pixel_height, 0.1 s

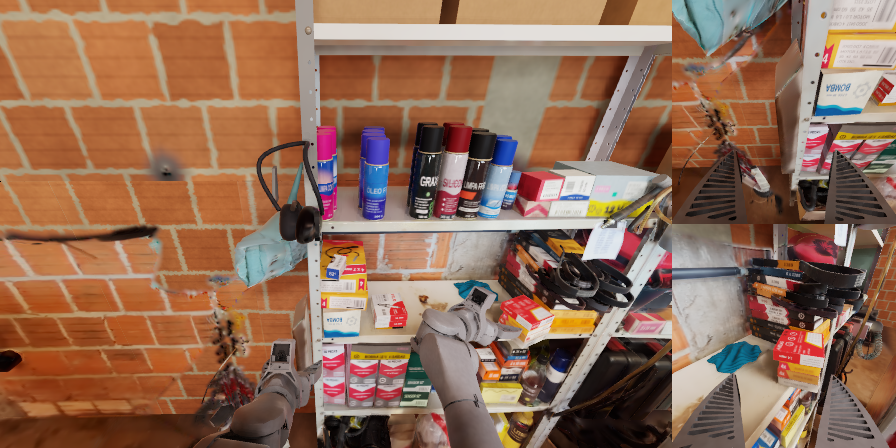R 449 578 566, 75 41 53, 58 0 -82, 119. L -103 626 452, 0 62 78, 100 1 -1, 119. Base. Camera 685, 0 45 89, 100 0 0

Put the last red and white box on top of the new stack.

R503315111500511500501 L295365059500500500501 B500500500
